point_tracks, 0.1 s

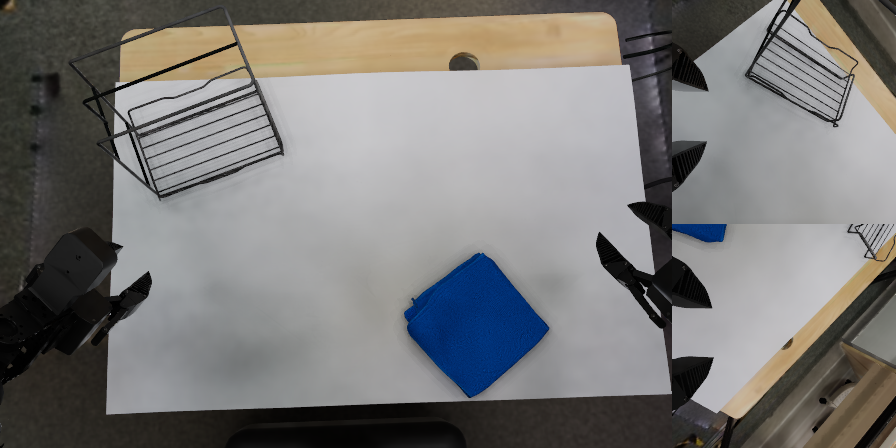R 328 5 776, -29 -53 80, 67 -71 -23, 41. L -254 54 824, 26 -28 92, 72 69 0, 42. Camera 990, 0 -20 -98
0: (698.9, 292.6, 0.681)
1: (603.2, 247.1, 0.783)
2: (643.8, 209.5, 0.769)
10: (63.2, 307.6, 0.713)
11: (144.5, 286.1, 0.824)
12: (107.7, 251.0, 0.824)

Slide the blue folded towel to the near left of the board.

0: (694.8, 272.8, 0.676)
1: (599.9, 234.9, 0.782)
2: (634.8, 192.3, 0.764)
10: (88.6, 288.7, 0.720)
11: (164.9, 280.7, 0.832)
12: (135.5, 241.8, 0.833)
